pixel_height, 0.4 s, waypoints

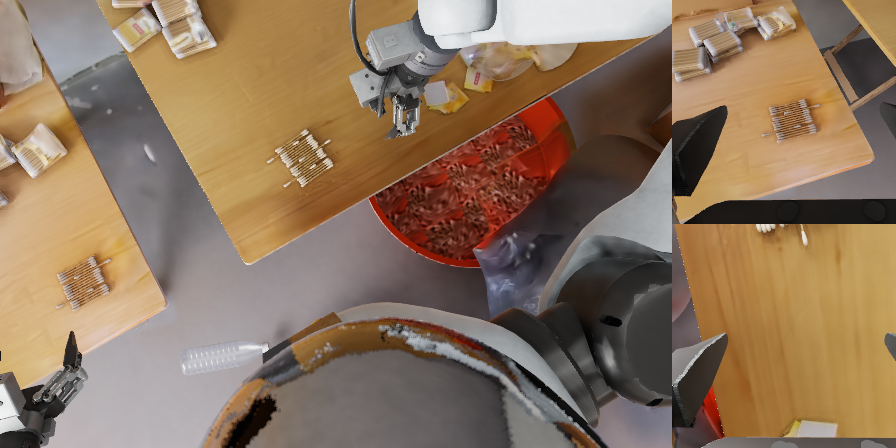R 67 915 386, -27 96 -5, -36 -5 93, 98. L -401 804 11, -21 55 81, 97 0 25, 98. Camera 1006, 0 98 21, 100 0 0

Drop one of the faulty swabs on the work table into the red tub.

R332130061500473488500
